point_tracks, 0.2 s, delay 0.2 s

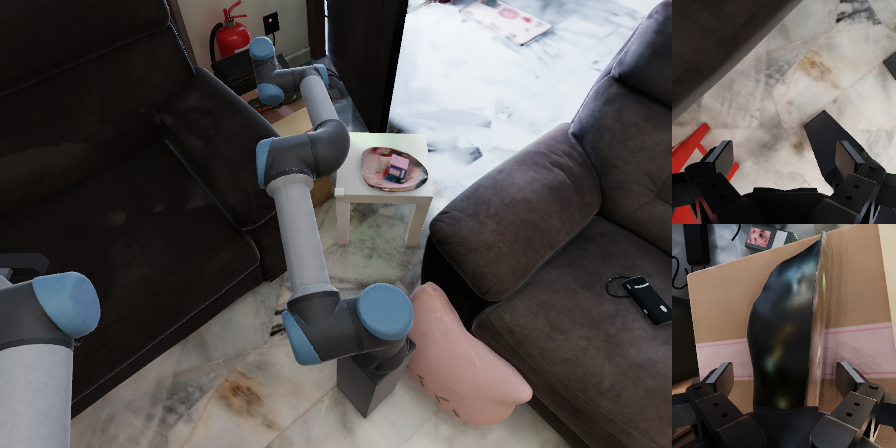R -237 -482 1510, -2 20 98, 49 86 -17, 85. L -487 197 683, 1 58 82, 100 -1 0, 85. Camera 1434, 0 -57 -82
0: (269.0, 78.8, 1.392)
1: (267.2, 85.5, 1.519)
2: (279.9, 107.8, 1.501)
10: (2.7, 311.4, 0.585)
11: (81.9, 338.9, 0.683)
12: (20.7, 339.6, 0.683)

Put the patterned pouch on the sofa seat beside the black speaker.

0: (269.0, 78.8, 1.392)
1: (269.8, 90.0, 1.515)
2: (277.3, 103.2, 1.505)
10: (2.8, 311.5, 0.585)
11: (81.9, 338.9, 0.683)
12: (20.8, 339.6, 0.683)
